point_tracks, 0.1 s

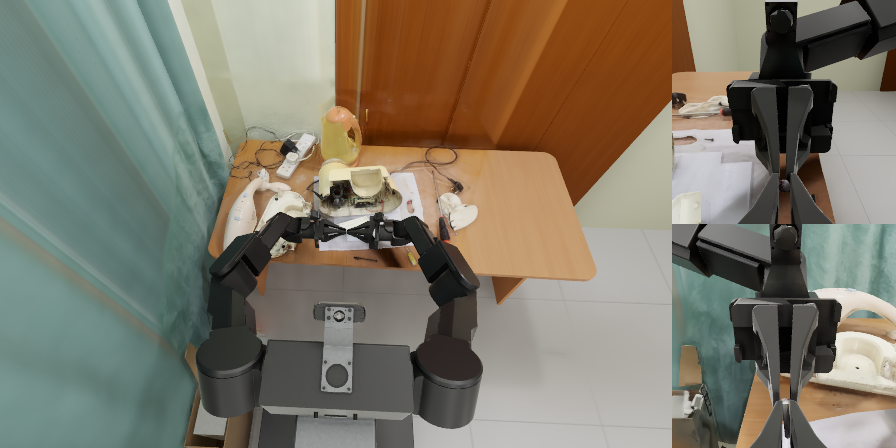R 49 26 1251, -100 -2 3, 4 -84 54, 4. L 22 24 1249, 100 3 -4, -4 84 -54, 6. Camera 1194, 0 -54 -84
0: (386.7, 232.8, 1.248)
1: (350.6, 234.9, 1.245)
2: (350.7, 228.9, 1.258)
10: (306.9, 230.3, 1.253)
11: (342.6, 234.6, 1.242)
12: (342.9, 228.0, 1.256)

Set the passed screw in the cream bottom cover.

0: (386.3, 233.0, 1.248)
1: (350.2, 234.6, 1.245)
2: (350.3, 229.5, 1.256)
10: (306.9, 230.3, 1.254)
11: (342.6, 234.4, 1.246)
12: (342.8, 229.2, 1.257)
